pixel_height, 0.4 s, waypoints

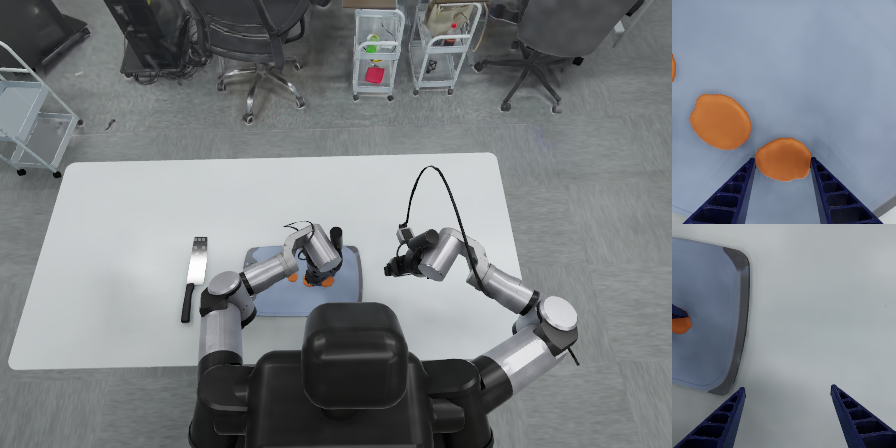R 174 1149 349, -28 94 20, 95 23 23, 70. L -46 1256 353, 0 100 0, 80 0 60, 46. Camera 1275, -1 92 40, 100 1 0

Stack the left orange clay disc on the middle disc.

R397271125500500500500 L326279029500499500492
